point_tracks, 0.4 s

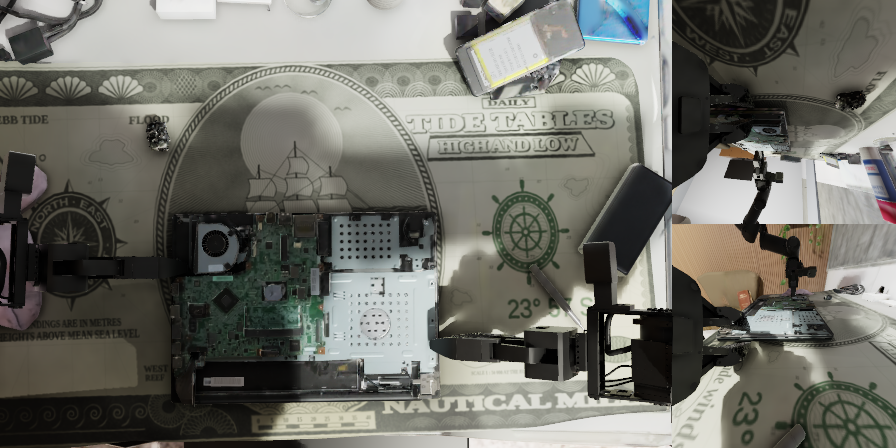R 137 155 819, -84 3 54, 55 6 84, 21. L -209 57 824, 82 4 57, 57 -6 -82, 21. Camera 848, 1 -7 -100
0: (536.2, 350.8, 0.754)
1: (435.6, 345.5, 0.802)
2: (448.6, 342.5, 0.836)
10: (77.3, 267.9, 0.756)
11: (180.7, 267.9, 0.807)
12: (169.1, 268.0, 0.841)

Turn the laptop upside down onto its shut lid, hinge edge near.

0: (535.3, 352.4, 0.752)
1: (435.1, 347.4, 0.801)
2: (446.4, 344.5, 0.832)
10: (78.8, 267.9, 0.755)
11: (181.8, 268.1, 0.806)
12: (171.7, 268.2, 0.837)
